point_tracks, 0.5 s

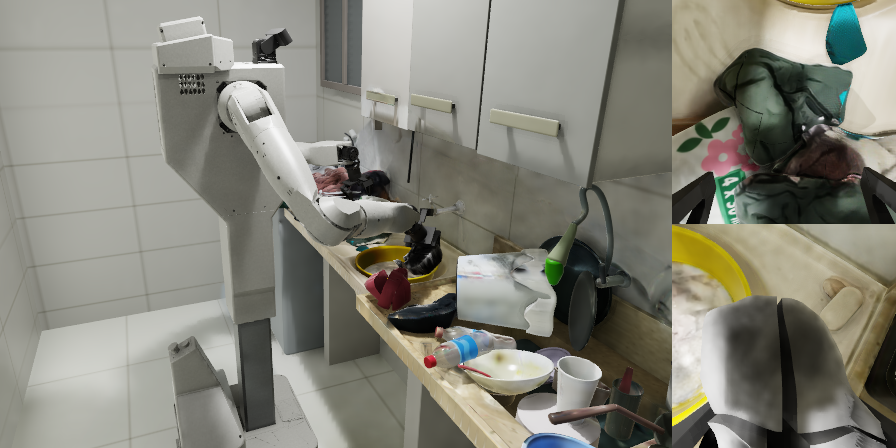R 326 80 1780, 49 50 72, 81 6 -59, 70. L 105 -113 2198, 24 87 42, -84 41 -36, 89. Base. Head 0 57. Camera 799, 0 -94 -34
0: (416.0, 230.0, 1.694)
1: (417.2, 245.6, 1.807)
2: (440.7, 247.8, 1.753)
10: (354.0, 172.5, 2.147)
11: (349.8, 202.8, 2.178)
12: (370.5, 193.0, 2.217)
base: (0.000, 0.000, 0.000)
head: (0.000, 1.003)

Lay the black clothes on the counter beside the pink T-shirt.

0: (432.5, 241.1, 1.616)
1: (437.7, 260.4, 1.711)
2: (451.6, 262.0, 1.681)
10: (354.0, 172.5, 2.147)
11: (349.8, 202.8, 2.178)
12: (370.5, 193.1, 2.217)
